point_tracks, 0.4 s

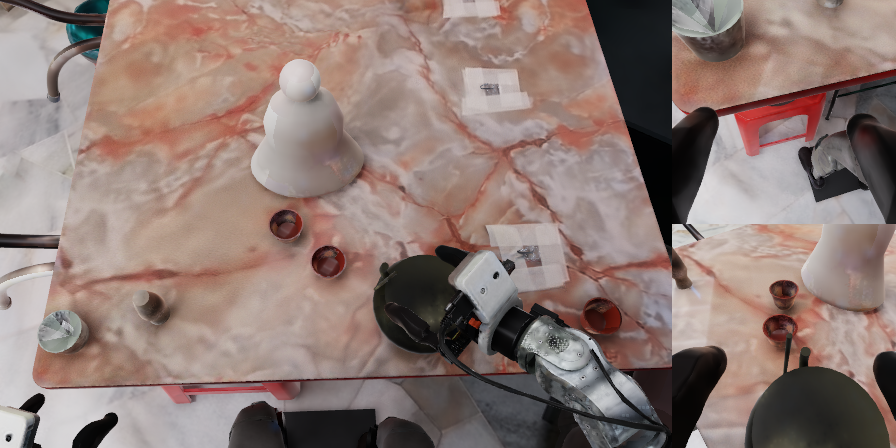R 95 64 594, -68 -39 63, 67 -68 30, 75. L -326 232 647, 18 -38 91, 97 23 -9, 76. Camera 1059, 0 -41 -91
0: (514.2, 336.5, 0.518)
1: (393.1, 311.8, 0.580)
2: (445.5, 251.6, 0.608)
10: (-3.1, 494.6, 0.538)
11: (107.4, 422.6, 0.643)
12: (35.8, 402.2, 0.652)

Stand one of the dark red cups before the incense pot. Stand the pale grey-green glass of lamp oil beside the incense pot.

0: (496.2, 313.9, 0.517)
1: (376.6, 296.0, 0.579)
2: (428.0, 235.2, 0.608)
10: (-27.4, 481.6, 0.529)
11: (90.0, 414.3, 0.634)
12: (18.6, 390.3, 0.643)
